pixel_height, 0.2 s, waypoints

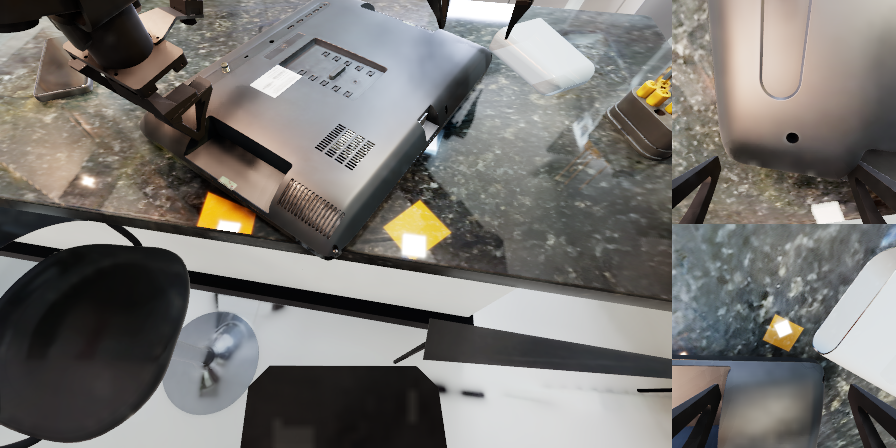R 223 257 514, 21 97 8, 85 -14 -51, 100. L -217 261 313, -5 99 14, 85 12 -51, 100. Base. Camera 308, 0 87 50, 100 0 0

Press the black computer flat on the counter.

R472029046500500500499 L167112047501498500499
